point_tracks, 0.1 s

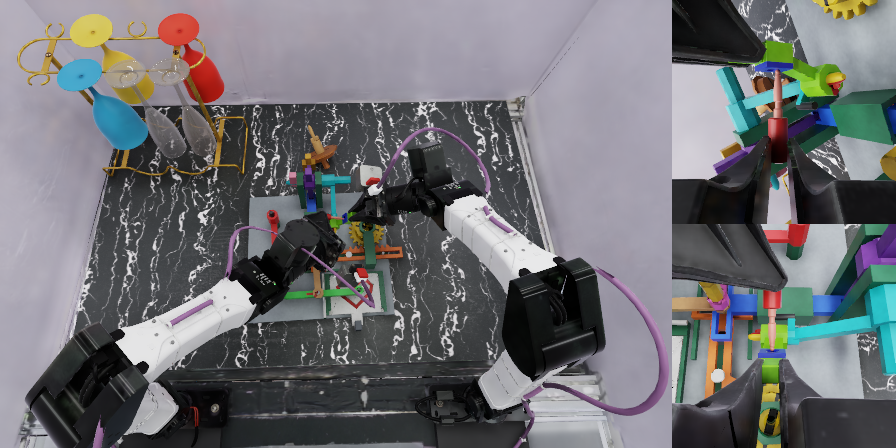R 36 -20 767, -92 15 35, -3 -95 32, 12. L -28 -10 763, 52 -39 76, -35 72 60, 13. Camera 839, 1 -37 -93
0: (409.1, 204.9, 0.725)
1: (353.2, 221.6, 0.762)
2: (352.5, 207.4, 0.772)
10: (287.3, 243.6, 0.672)
11: (320.2, 224.8, 0.773)
12: (325.2, 213.6, 0.753)

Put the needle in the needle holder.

0: (409.1, 204.9, 0.725)
1: (353.1, 218.9, 0.764)
2: (352.6, 210.0, 0.770)
10: (290.0, 243.3, 0.673)
11: (323.8, 222.8, 0.770)
12: (327.0, 215.9, 0.758)
